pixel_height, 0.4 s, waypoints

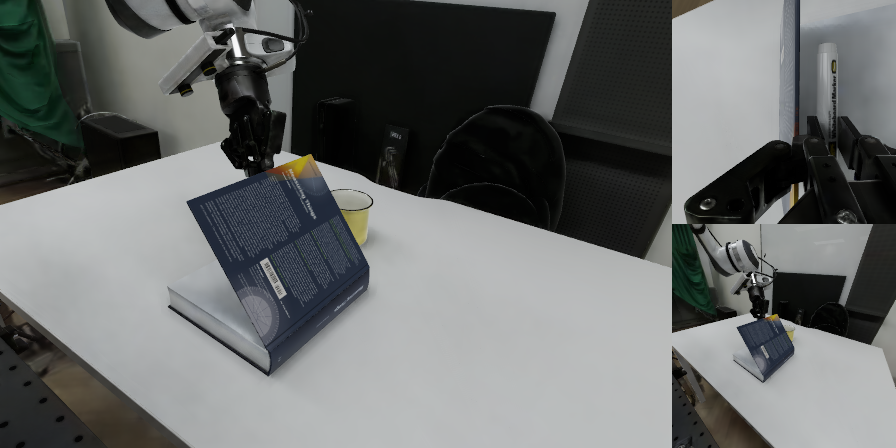R -91 245 568, 27 78 -57, -67 57 47, 15. Camera 429, 3 48 88, 100 -7 0

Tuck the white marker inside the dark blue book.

R243202142500500500485
